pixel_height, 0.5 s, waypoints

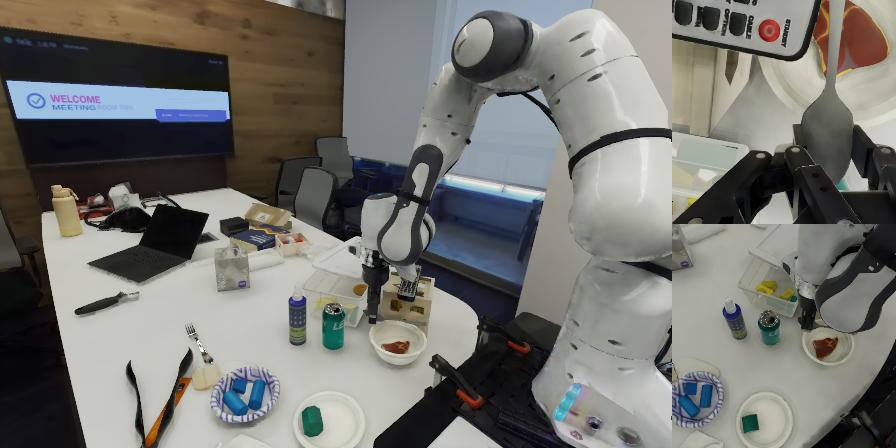R 115 537 776, 2 100 0, -17 0 -99, 37. Camera 637, 1 33 94, 100 -2 0

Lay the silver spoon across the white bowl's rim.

R371322078502499503463
